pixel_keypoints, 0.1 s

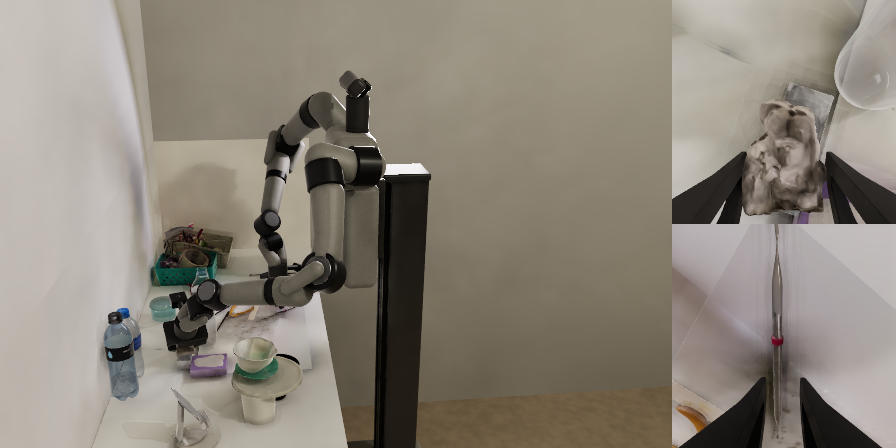R -170 241 1963, 1 94 33, 67 24 -71, 21. L -397 318 1705, -23 59 77, 92 -14 37, 49. Base. Camera 935, 0 -94 -34

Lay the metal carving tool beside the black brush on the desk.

R441565501437616503447623500 L352649500354680495344683505
